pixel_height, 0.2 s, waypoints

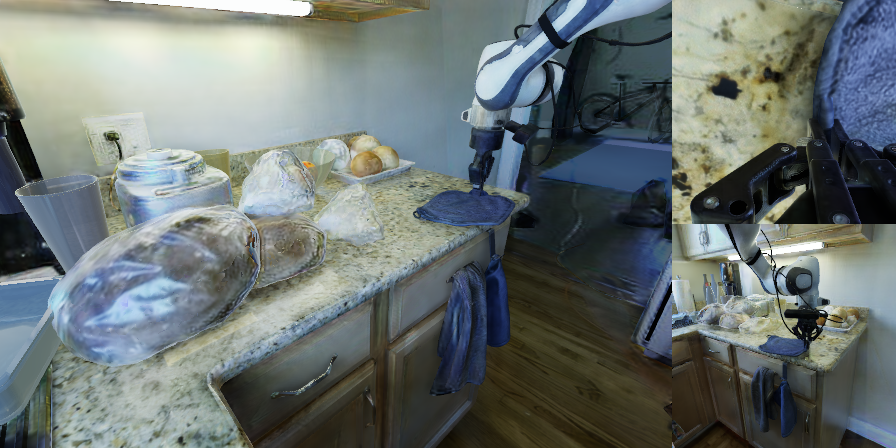R 365 305 833, -1 100 1, -62 0 -78, 10. Camera 326, -1 42 91, 100 3 0

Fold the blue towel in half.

R480195013500501498490
